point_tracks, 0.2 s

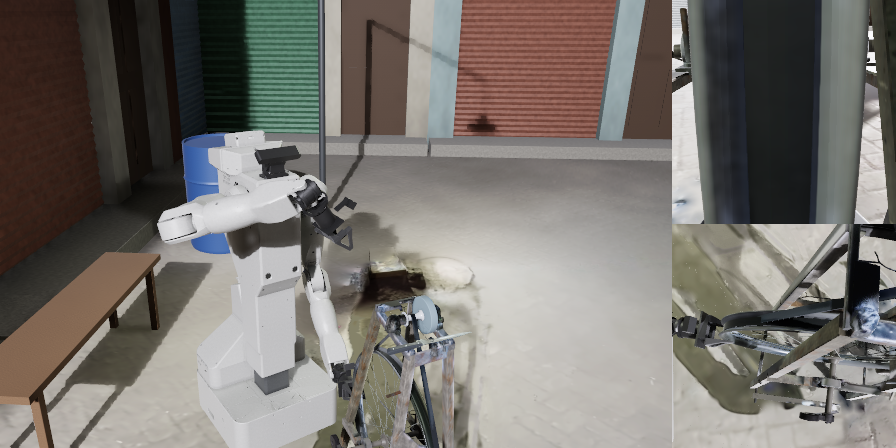R 18 56 1820, 49 69 54, 48 30 -82, 89. L 87 666 2272, 34 20 -92, -94 13 -32, 40. Base. Head 0 41. Camera 1840, 0 -94 -34
0: (322.4, 215.2, 1.755)
1: (333.4, 236.6, 1.865)
2: (350.9, 248.2, 1.775)
10: (347.5, 383.2, 2.382)
11: (351.4, 399.0, 2.263)
12: (365.9, 395.5, 2.282)
base: (0.000, 0.000, 0.000)
head: (0.000, 0.715)

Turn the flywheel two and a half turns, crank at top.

0: (322.4, 215.2, 1.755)
1: (333.4, 236.5, 1.865)
2: (350.9, 248.2, 1.775)
10: (347.5, 375.9, 2.374)
11: (352.3, 394.6, 2.259)
12: (365.2, 391.6, 2.276)
